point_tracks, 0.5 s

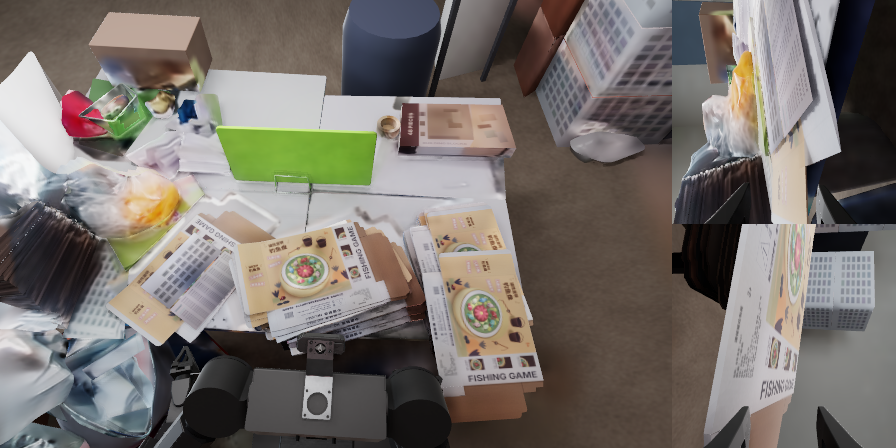R 313 491 1247, 76 -42 49, 19 -59 -79, 33. L -493 425 1323, -19 -70 69, 4 70 72, 32. Camera 1410, 1 -51 -86
0: (410.6, 406.0, 1.188)
1: (433.2, 383.5, 1.268)
2: (439.7, 378.8, 1.226)
10: (184.6, 387.9, 1.240)
11: (189.6, 355.9, 1.341)
12: (184.7, 348.6, 1.304)

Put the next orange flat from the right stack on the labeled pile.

0: (409.1, 407.4, 1.187)
1: (431.4, 384.9, 1.269)
2: (438.1, 380.1, 1.226)
10: (184.7, 387.9, 1.240)
11: (189.7, 356.1, 1.342)
12: (184.6, 348.5, 1.304)
